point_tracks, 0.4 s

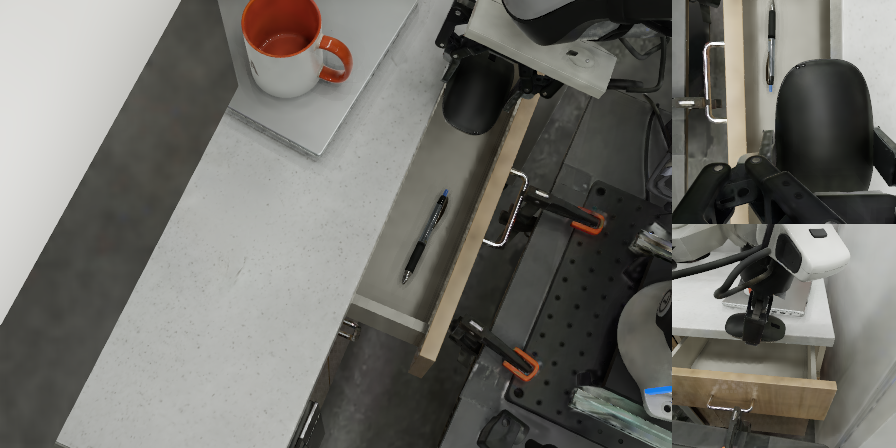R 155 -149 912, -27 46 85, -91 -42 -5, 66. Camera 1058, 0 -30 -95
0: (529.0, 13.0, 0.811)
1: (513.6, 104.3, 0.914)
2: (442.8, 70.3, 0.910)

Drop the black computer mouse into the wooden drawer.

0: (535.3, 7.7, 0.842)
1: (505.0, 87.5, 0.946)
2: (468.1, 70.0, 0.943)
